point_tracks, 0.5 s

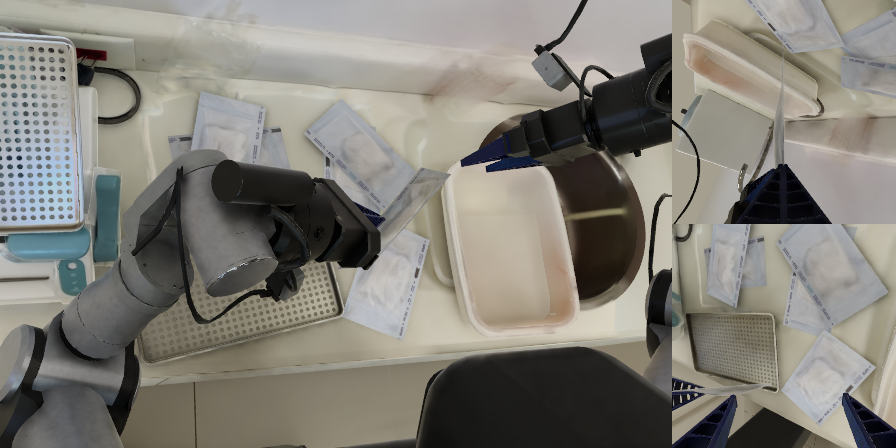R 193 -81 787, -78 17 61, 62 2 79, 76. L 53 -3 751, 54 4 84, -60 -69 41, 1. Camera 852, 34 -28 -90
0: (571.8, 140.8, 0.715)
1: (464.3, 159.6, 0.750)
2: (494.9, 167.0, 0.825)
10: (325.6, 216.8, 0.650)
11: (372.5, 215.6, 0.755)
12: (383.0, 227.1, 0.746)

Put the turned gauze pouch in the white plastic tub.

0: (537.7, 102.7, 0.680)
1: (428.4, 130.8, 0.688)
2: (451.6, 146.5, 0.773)
10: (276.2, 188.6, 0.631)
11: (335.5, 194.9, 0.734)
12: (348.5, 192.5, 0.722)
